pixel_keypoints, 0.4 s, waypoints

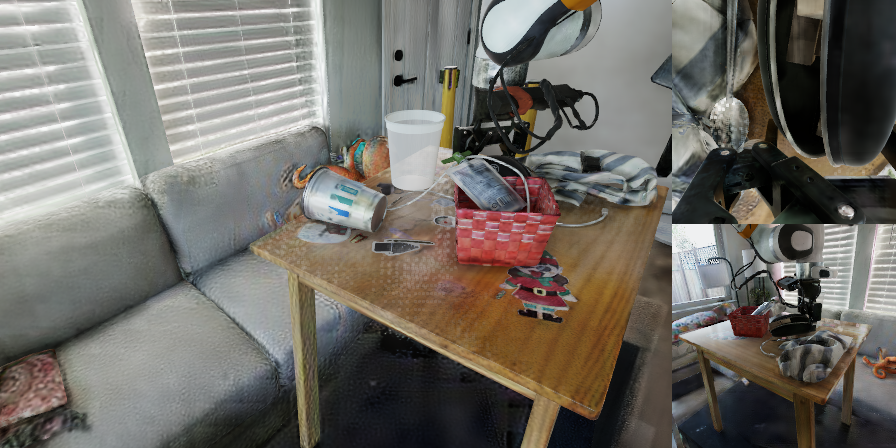R 294 -97 786, 5 87 49, -97 15 -18, 73. Camera 337, -6 -88 -48

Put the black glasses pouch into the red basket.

R660306475663399471639404480
